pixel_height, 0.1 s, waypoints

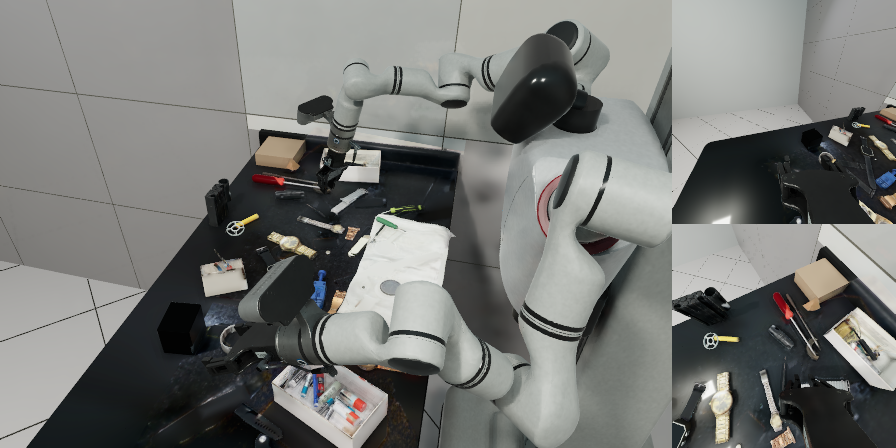R -27 739 1119, -21 96 20, 69 0 72, 20. L -157 588 484, -72 56 41, 50 0 87, 63. Camera 804, 0 61 79, 100 1 0

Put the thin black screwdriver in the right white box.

R325194053500507500499
